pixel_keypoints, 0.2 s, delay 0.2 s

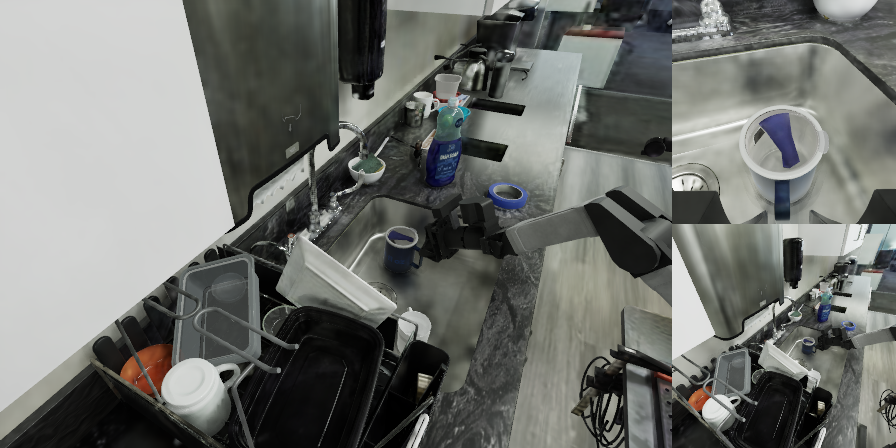R 245 73 1021, -61 0 80, 72 -44 55, 35. Camera 784, -2 -79 -61

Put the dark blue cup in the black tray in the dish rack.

R624548514581551516591539511
